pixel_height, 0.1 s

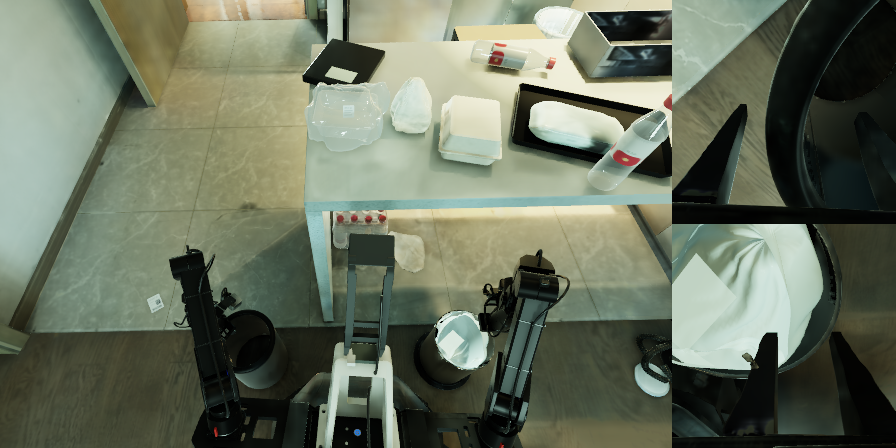R 463 1117 320, -1 100 2, 100 1 -5, 25. L -377 1185 358, 16 96 21, 78 1 -63, 58. Camera 1477, -1 84 54, 100 1 0

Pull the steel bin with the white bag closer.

R495337341498507500501 L228325293500500500501
